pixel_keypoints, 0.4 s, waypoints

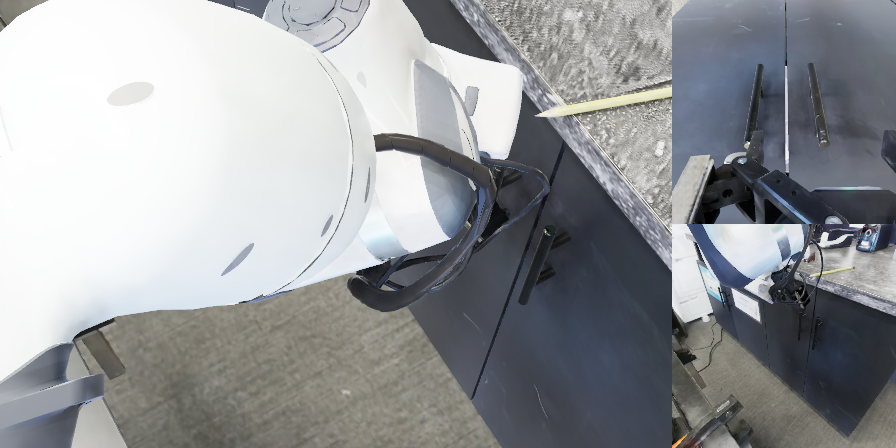R 111 -39 907, 35 26 90, -49 -77 41, 84. Camera 691, 0 -47 -88

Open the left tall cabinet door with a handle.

R592358504662493504598363504
